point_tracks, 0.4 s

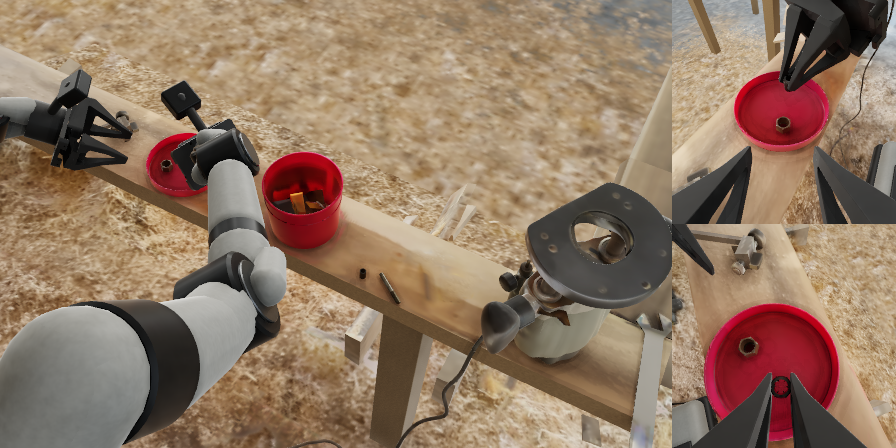R -218 -102 1155, -46 -2 89, 76 -53 38, 14. L -327 -119 1142, 88 26 40, 3 81 -58, 47. Camera 921, 0 -58 -82
0: (219.6, 152.8, 1.048)
1: (185.4, 163.6, 1.148)
2: (203.5, 152.7, 1.161)
10: (39.8, 121.0, 1.094)
11: (118.4, 162.6, 1.122)
12: (124.5, 129.4, 1.161)

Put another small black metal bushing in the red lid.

0: (216.0, 155.9, 1.058)
1: (185.9, 163.8, 1.161)
2: (196.6, 157.4, 1.169)
10: (39.8, 120.8, 1.094)
11: (118.3, 162.7, 1.122)
12: (124.6, 128.9, 1.162)
